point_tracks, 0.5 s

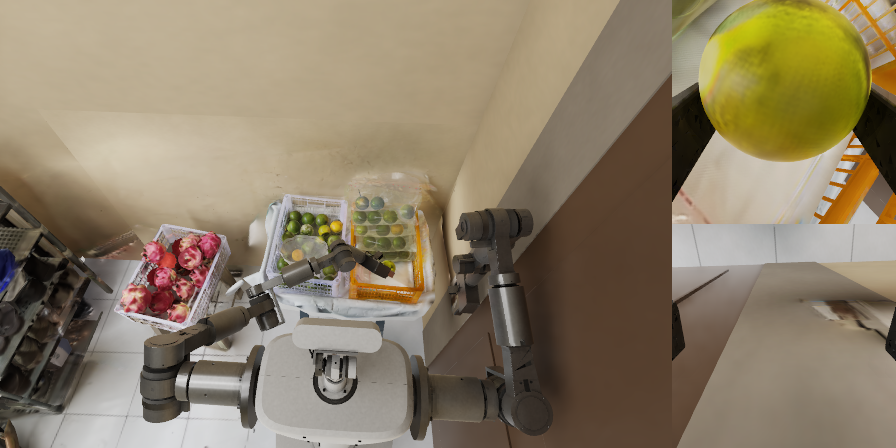R 456 288 1397, 0 54 84, 9 -84 54, 94. L 199 187 1492, 61 35 71, 62 36 -70, 62. Camera 1447, 1 -57 -82
0: (466.3, 287.6, 1.296)
1: (458.3, 314.9, 1.366)
2: (455.6, 286.2, 1.428)
10: (369.2, 262.2, 1.407)
11: (392.8, 275.0, 1.463)
12: (378.3, 265.9, 1.521)

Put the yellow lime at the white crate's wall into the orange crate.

0: (466.3, 287.6, 1.296)
1: (458.3, 314.8, 1.366)
2: (455.6, 286.2, 1.428)
10: (374.5, 271.1, 1.446)
11: (397.6, 282.7, 1.501)
12: (385.4, 273.7, 1.555)
